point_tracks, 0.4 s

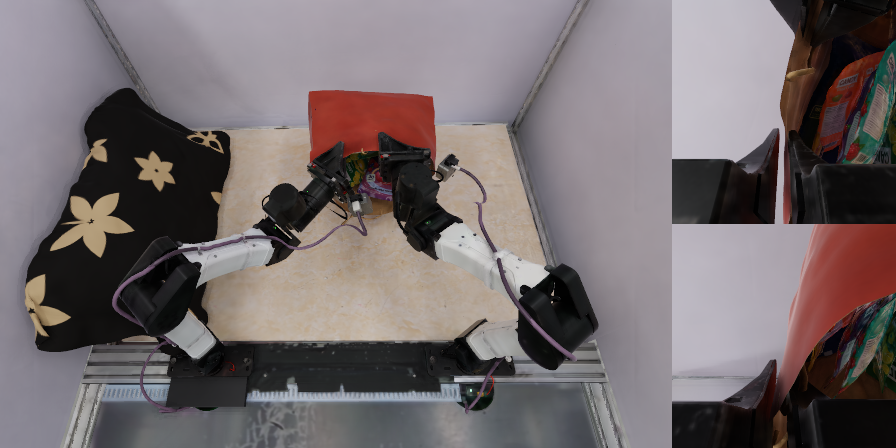R 107 -185 822, 2 -87 50, 7 50 86, 9. L 13 -160 820, 67 -73 13, 35 46 81, 7. Camera 957, -3 -50 -87
0: (388.0, 183.7, 0.762)
1: (385.4, 134.1, 0.810)
2: (384.9, 143.3, 0.834)
10: (304.3, 189.9, 0.805)
11: (343.9, 153.7, 0.831)
12: (339.7, 146.0, 0.809)

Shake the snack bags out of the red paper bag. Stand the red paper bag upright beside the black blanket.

0: (390.0, 181.0, 0.751)
1: (387.2, 131.1, 0.799)
2: (386.4, 137.5, 0.816)
10: (305.3, 188.0, 0.798)
11: (344.9, 149.6, 0.816)
12: (341.5, 144.0, 0.800)
